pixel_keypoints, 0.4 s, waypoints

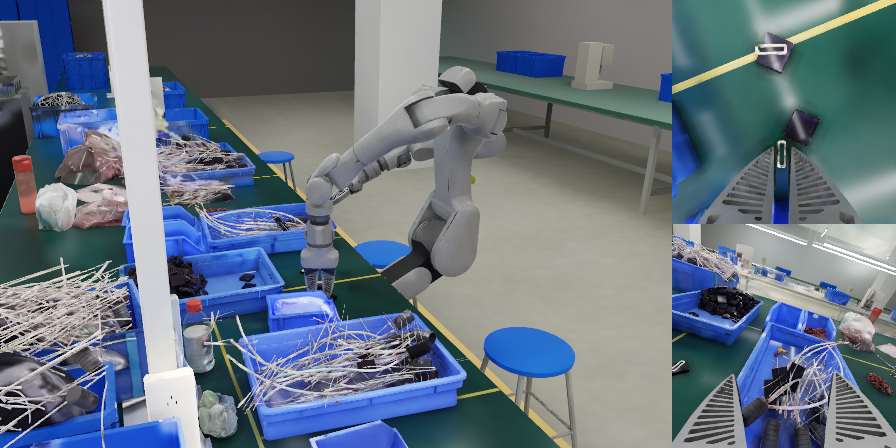R -66 -95 2156, -88 46 -14, -41 -58 70, 118. L -45 218 1754, 0 94 34, 100 1 -1, 18. Camera 821, 0 -94 -34

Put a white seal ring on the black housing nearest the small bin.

L483558501489615501478616501
